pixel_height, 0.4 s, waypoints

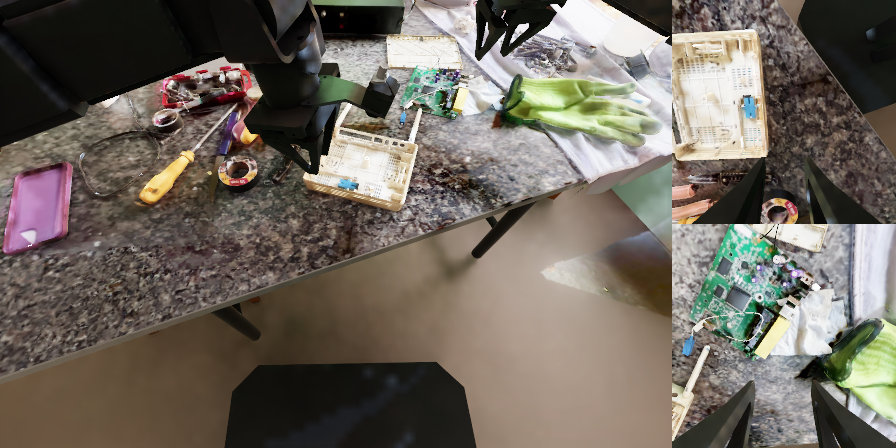R 256 280 494, -3 99 10, 97 0 22, 43. L -27 278 259, 20 98 -7, -35 1 -94, 30. Base. Camera 392, -1 86 51, 100 1 0

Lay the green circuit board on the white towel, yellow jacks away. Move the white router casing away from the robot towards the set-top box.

R493050112500500500501 L316157115500500500499 B514501500
